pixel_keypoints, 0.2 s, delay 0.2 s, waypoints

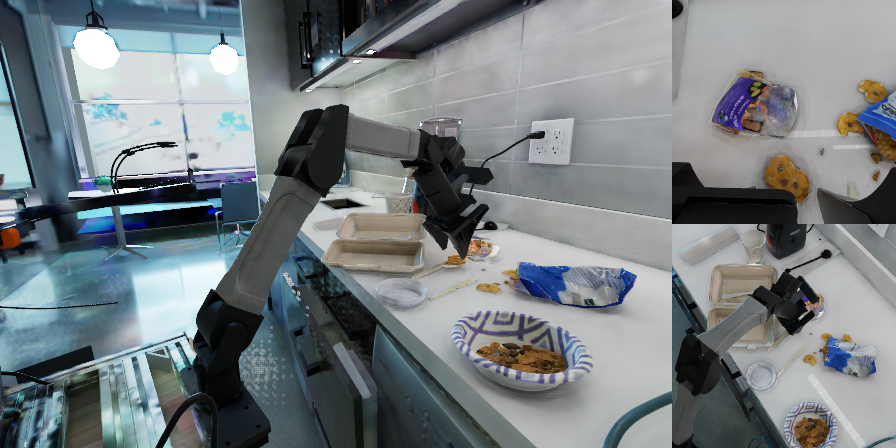R 260 57 750, 58 74 35, 29 21 -93, 67. Camera 283, -4 -97 -23

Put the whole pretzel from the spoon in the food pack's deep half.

R592491508606544503628560511
